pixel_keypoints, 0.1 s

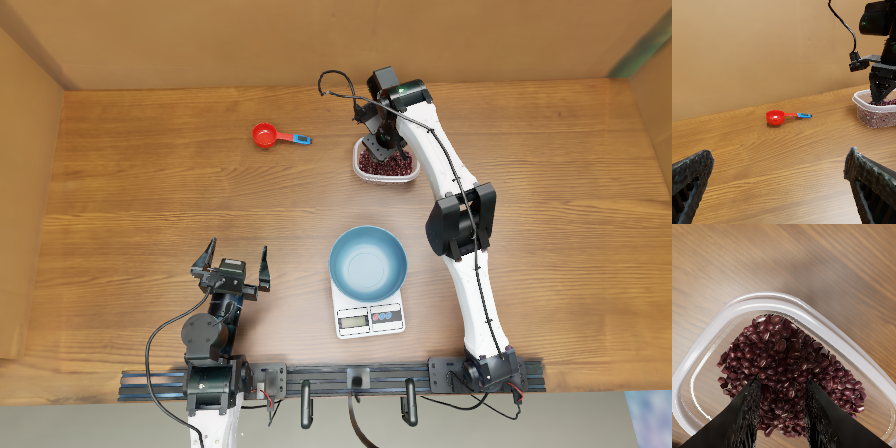R 105 -170 938, -8 22 97, 78 -60 20, 28. L -186 47 747, 12 -91 40, 98 16 9, 91. Camera 903, -1 -34 -94

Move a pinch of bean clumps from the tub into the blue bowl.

R554367527537408524550394522 L390629500
